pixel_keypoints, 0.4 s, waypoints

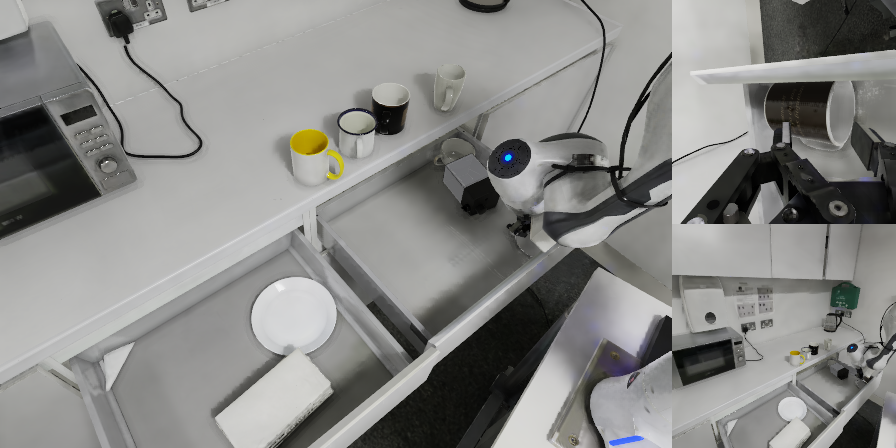R 462 -5 963, 54 30 78, -68 70 20, 53. Camera 710, 0 -61 -80

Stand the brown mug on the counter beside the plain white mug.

R675498520691480528684522518
